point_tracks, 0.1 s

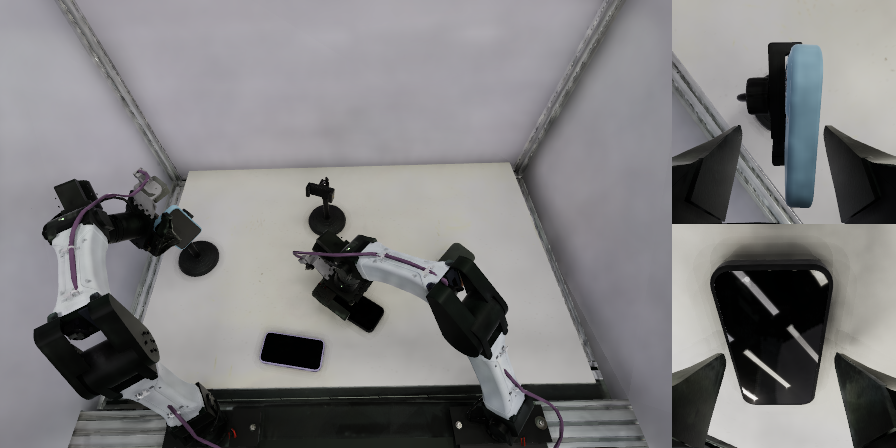R 41 199 928, -12 47 87, 57 -68 45, 91. L -400 14 851, 42 -18 89, 80 54 -27, 69. Camera 904, -2 -57 -82
0: (360.6, 286.0, 0.824)
1: (339.8, 318.2, 0.903)
2: (363.6, 284.8, 0.953)
10: (118.1, 241.0, 0.744)
11: (179.5, 240.2, 0.839)
12: (154.4, 219.6, 0.863)

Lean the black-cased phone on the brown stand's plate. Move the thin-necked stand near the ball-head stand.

0: (358.7, 289.3, 0.838)
1: (339.4, 321.7, 0.917)
2: (362.8, 288.2, 0.967)
10: (120.2, 240.6, 0.748)
11: (180.7, 239.8, 0.845)
12: (155.1, 219.3, 0.867)
